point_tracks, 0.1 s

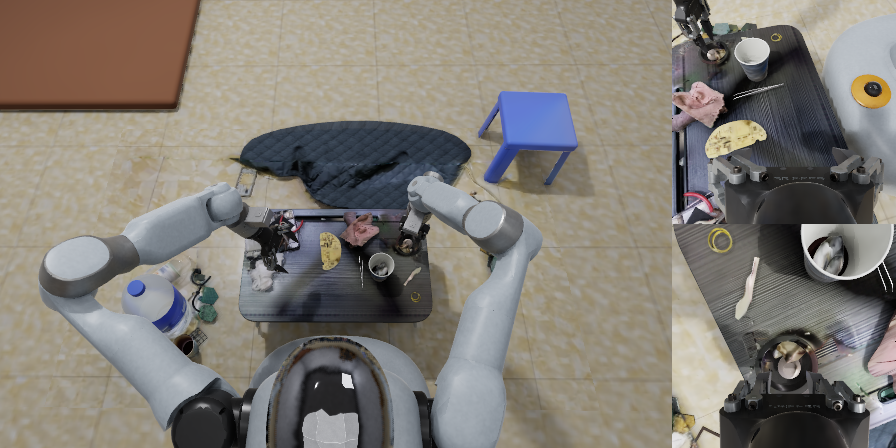R 245 49 1409, 2 44 90, -90 -38 20, 42. L -124 96 1223, 50 49 71, -25 87 -43, 96. Camera 1585, -1 -44 -90
0: (415.6, 222.8, 1.302)
1: (418.9, 242.6, 1.403)
2: (401.3, 235.3, 1.415)
10: (267.2, 238.0, 1.138)
11: (286.8, 276.3, 1.199)
12: (298.7, 239.7, 1.248)

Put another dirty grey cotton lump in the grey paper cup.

0: (414.2, 224.4, 1.314)
1: (417.6, 243.9, 1.415)
2: (400.3, 236.7, 1.428)
10: (267.2, 238.0, 1.137)
11: (286.7, 276.5, 1.198)
12: (298.7, 239.5, 1.248)
